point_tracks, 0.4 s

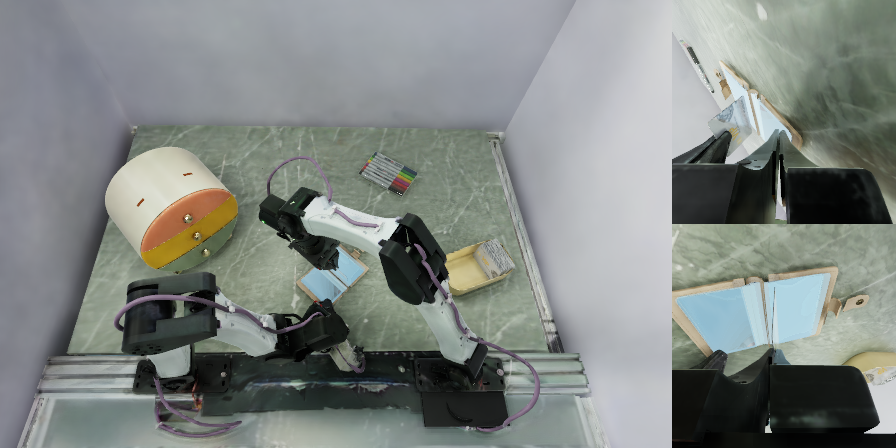R -10 97 980, 19 37 91, 67 -73 16, 1. L -17 194 971, 47 -15 87, -46 80 39, 0. Camera 948, 4 -52 -85
0: (321.0, 248.6, 0.871)
1: (329.1, 267.4, 0.978)
2: (334.8, 261.1, 0.982)
10: (301.5, 323.1, 0.867)
11: (327.1, 308.1, 0.975)
12: (330.9, 302.1, 0.967)

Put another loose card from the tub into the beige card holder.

0: (321.4, 248.6, 0.870)
1: (329.4, 267.6, 0.977)
2: (335.1, 261.5, 0.980)
10: (299.1, 323.0, 0.876)
11: (324.1, 308.8, 0.984)
12: (328.1, 302.9, 0.977)
